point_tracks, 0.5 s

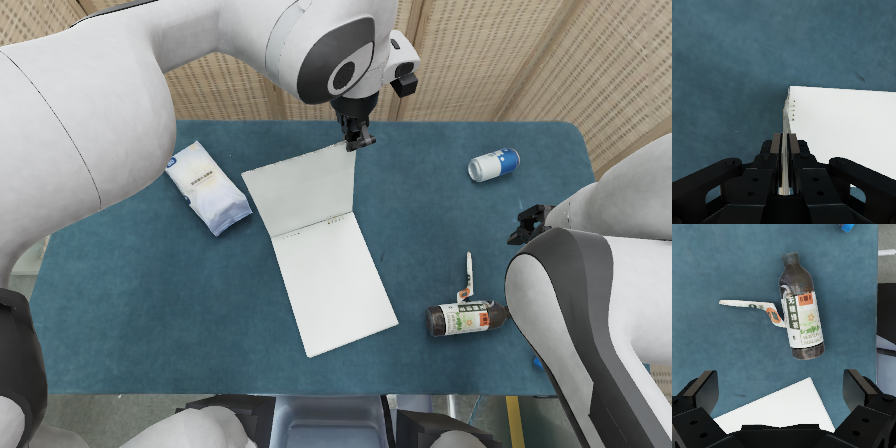R 278 71 554, -1 36 93, -9 93 -36, 85. L 27 -150 655, 0 39 92, 41 84 -36, 4. Camera 846, 1 -37 -93
0: (564.0, 247.1, 0.442)
1: (514.3, 237.9, 0.573)
2: (520.5, 304.9, 0.535)
10: (353.7, 93.0, 0.544)
11: (353.7, 146.1, 0.650)
12: (348.1, 136.0, 0.659)

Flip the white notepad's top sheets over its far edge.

10: (339.4, 69.0, 0.581)
11: (342.2, 124.5, 0.685)
12: (337.9, 117.1, 0.693)
